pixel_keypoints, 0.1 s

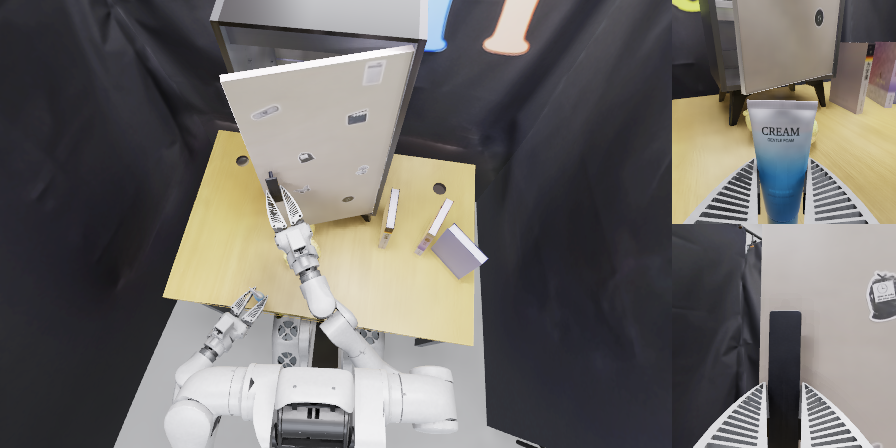R -169 -86 1010, -40 -88 26, 92 -37 15, 31. L -274 254 1283, 51 -63 59, 84 51 -19, 45. Camera 1420, 1 -37 -93

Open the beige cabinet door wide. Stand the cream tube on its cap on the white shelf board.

R463528490438476489452468489 L400645499429611500418599498
